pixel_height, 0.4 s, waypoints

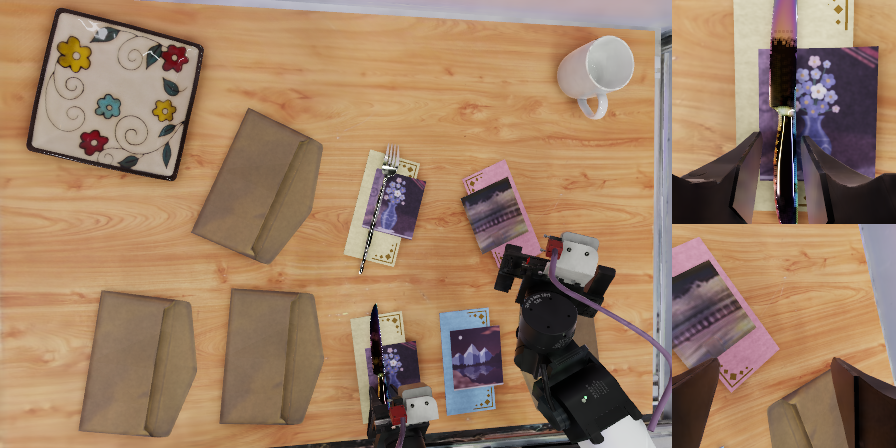R 458 719 -73, 45 51 73, 86 -45 -22, 86. L 233 833 -295, -9 70 71, 99 0 12, 31. Camera 857, 18 98 -3, 98 -18 0

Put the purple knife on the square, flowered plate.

R550260139500500500500 L384391023499499499501
